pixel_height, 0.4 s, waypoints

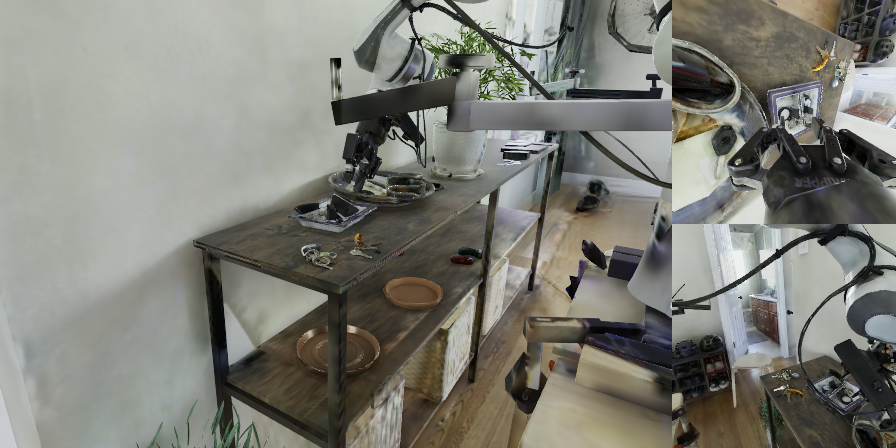R 39 242 1005, -34 83 -45, -48 -56 -67, 50. Camera 322, 0 32 95, 100 0 0

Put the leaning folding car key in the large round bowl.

R358180092499498500499
